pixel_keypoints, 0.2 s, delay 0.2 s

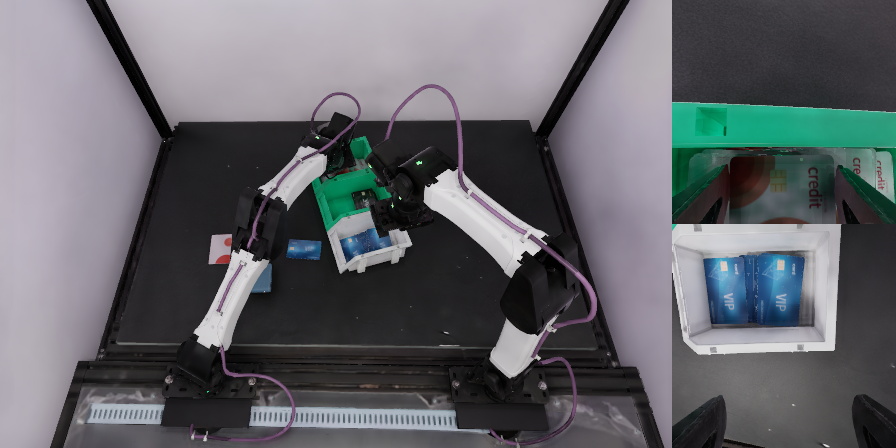R 130 3 904, -2 35 94, 96 -25 11, 64. L -1 -174 1189, 7 -6 100, 94 -34 -9, 53. Camera 970, -2 -51 -86

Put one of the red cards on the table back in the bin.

R570469500541509500580494500 L496403501511403501490415501
